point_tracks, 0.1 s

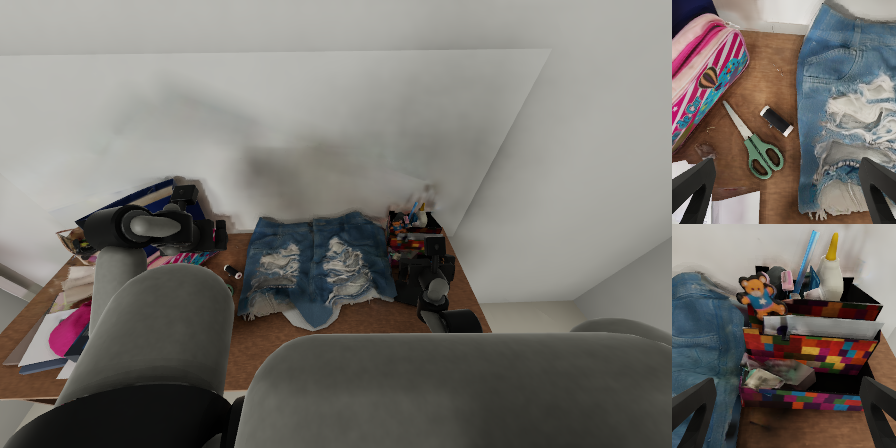R 230 87 655, 1 -44 90, 100 -5 -4, 89. L -314 39 573, -8 14 99, 99 -9 9, 89. Base. Camera 674, -1 -69 -72
0: (434.8, 284.9, 0.548)
1: (399.3, 256.5, 0.657)
2: (439.3, 254.8, 0.653)
10: (177.3, 235.2, 0.455)
11: (229.4, 237.7, 0.578)
12: (182.5, 242.2, 0.568)
base: (0.000, 0.000, 0.000)

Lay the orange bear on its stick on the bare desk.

0: (434.8, 285.0, 0.548)
1: (399.3, 256.6, 0.657)
2: (439.2, 254.9, 0.653)
10: (177.2, 235.3, 0.454)
11: (229.3, 237.8, 0.578)
12: (182.3, 242.2, 0.568)
base: (0.010, -0.002, 0.000)
